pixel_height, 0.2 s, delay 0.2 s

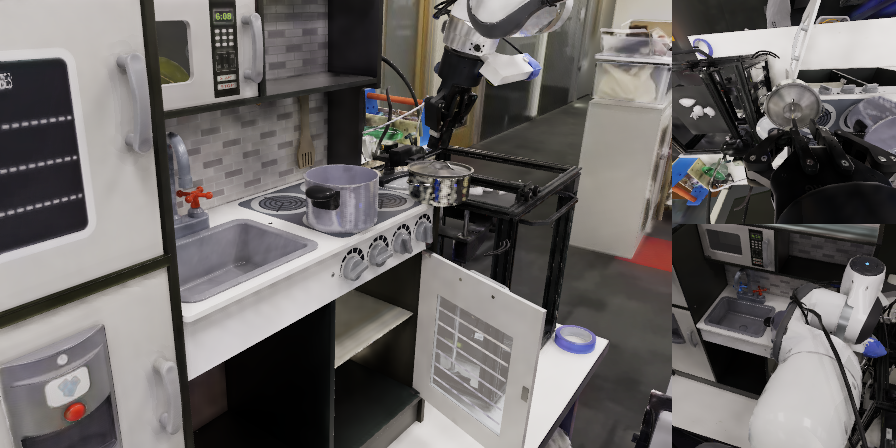R 189 252 1074, -19 97 16, -67 -1 -74, 28. Camera 886, 0 36 93, 100 -1 0

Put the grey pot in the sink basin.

R403143647501525500501
